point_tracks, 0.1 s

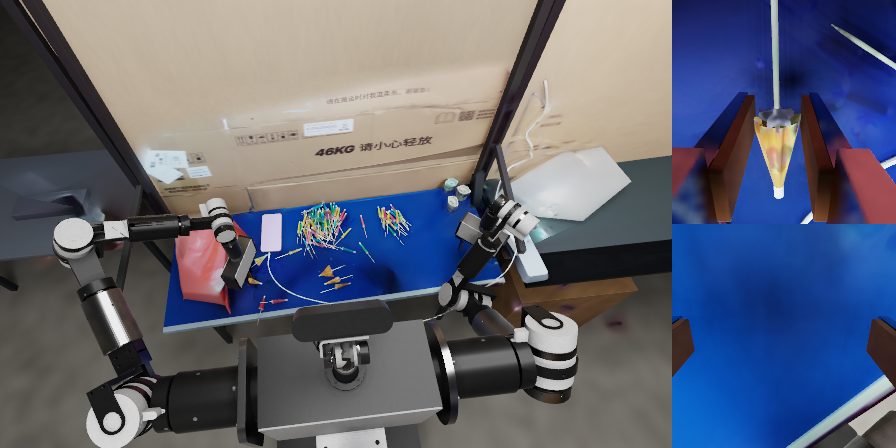R 449 96 1306, 5 51 86, 79 51 -35, 74. L -288 182 1292, 2 53 85, 24 -82 51, 19. Camera 1218, -3 -53 -85
0: (481.2, 235.4, 1.203)
1: (458.8, 245.5, 1.322)
2: (484.5, 260.7, 1.289)
10: (240.0, 263.0, 1.190)
11: (250.4, 274.2, 1.302)
12: (246.2, 284.8, 1.282)

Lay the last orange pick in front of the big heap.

10: (237.8, 258.6, 1.167)
11: (248.6, 270.6, 1.278)
12: (244.5, 280.7, 1.260)
